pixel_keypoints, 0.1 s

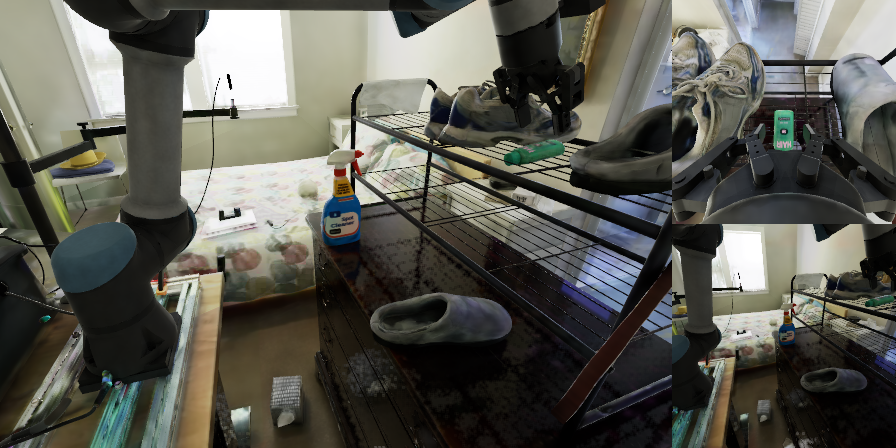R 329 -164 520, 47 71 52, 32 42 -85, 60. Camera 473, -3 -89 -45

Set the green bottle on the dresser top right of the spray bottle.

R692245514682348516726361510
